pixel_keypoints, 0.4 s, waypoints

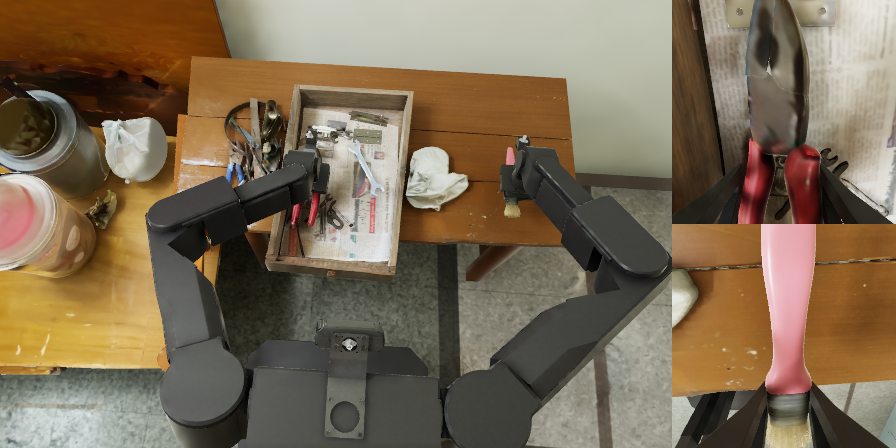R 422 -67 1230, 1 38 92, 99 9 -5, 27. L -62 -97 1276, 7 19 98, 99 11 -9, 52. Camera 1231, 1 -32 -95

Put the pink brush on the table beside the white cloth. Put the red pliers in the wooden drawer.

R687437546667470541675470542 L473427514485449514471447511
